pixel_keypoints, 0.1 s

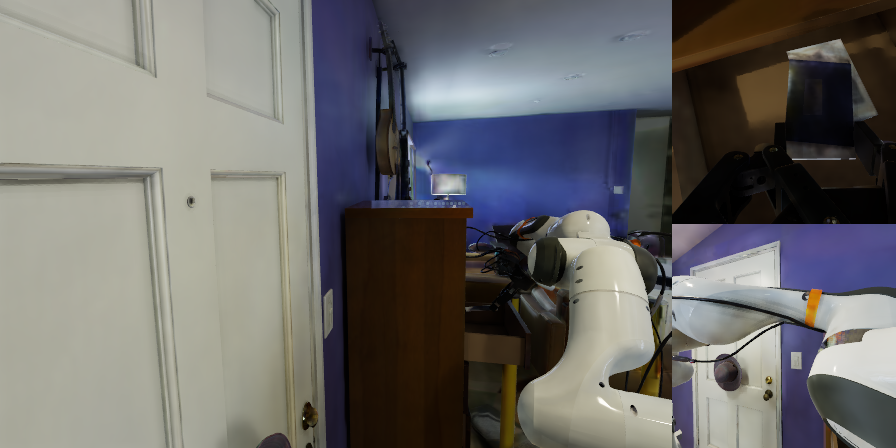R 557 287 1309, -52 75 41, 52 -10 85, 53. Camera 106, -3 -99 -13

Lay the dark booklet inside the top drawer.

R673600507650637524654633497
